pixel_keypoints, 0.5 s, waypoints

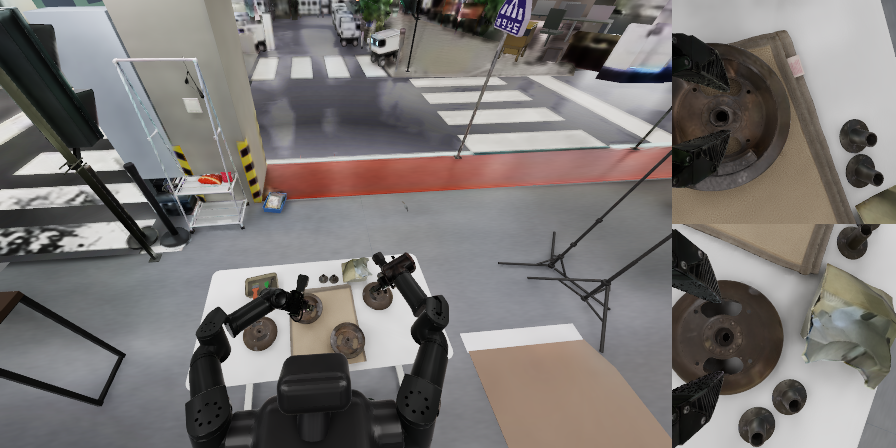R 222 337 1339, -13 50 86, 87 -35 34, 73. L -154 418 1306, 7 37 93, 98 16 -14, 44. Camera 1278, 0 -69 -73

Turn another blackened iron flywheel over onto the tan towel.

R549593521535607521548597517 L465621500477625499463622501
